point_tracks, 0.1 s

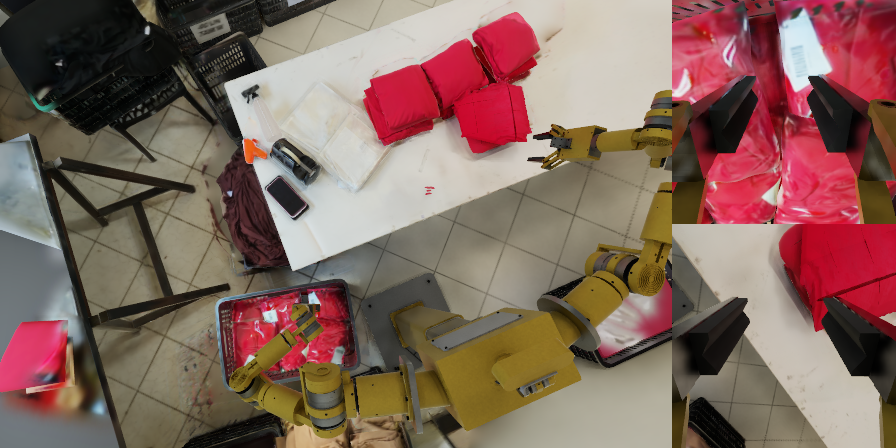R 618 -234 1180, -20 -13 97, 20 -98 -9, 57. L -120 352 1606, 0 17 99, 100 -3 0, 39. Camera 1378, -1 -17 -99
0: (565.0, 146.0, 1.064)
1: (531.6, 161.2, 1.184)
2: (537.6, 136.4, 1.177)
10: (305.4, 308.8, 1.488)
11: (314.7, 307.0, 1.607)
12: (300.6, 307.4, 1.606)

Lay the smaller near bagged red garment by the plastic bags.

0: (565.0, 146.0, 1.064)
1: (531.5, 161.5, 1.184)
2: (537.7, 136.0, 1.177)
10: (306.8, 309.2, 1.508)
11: (315.8, 307.4, 1.626)
12: (302.0, 307.7, 1.626)
